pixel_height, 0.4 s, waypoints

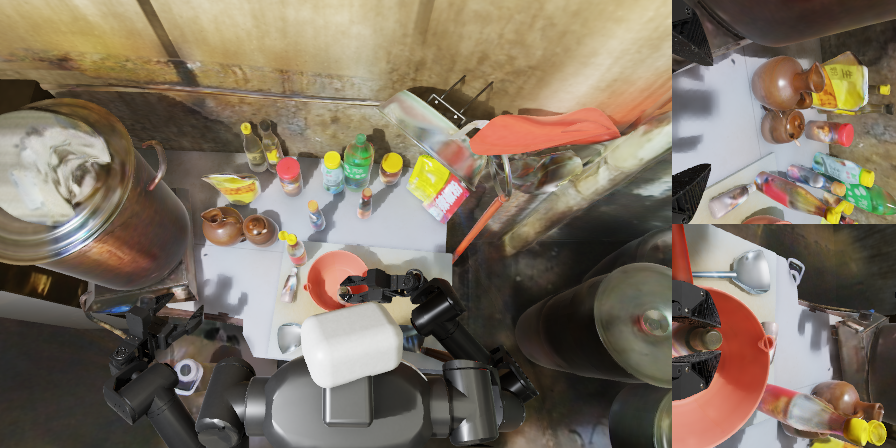R 3 1223 224, -78 63 7, 9 -1 100, 23. L -435 1153 190, 32 59 74, 93 -6 -36, 92. Camera 1380, -1 94 34, 100 1 0

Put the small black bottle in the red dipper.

R343292144499500499477
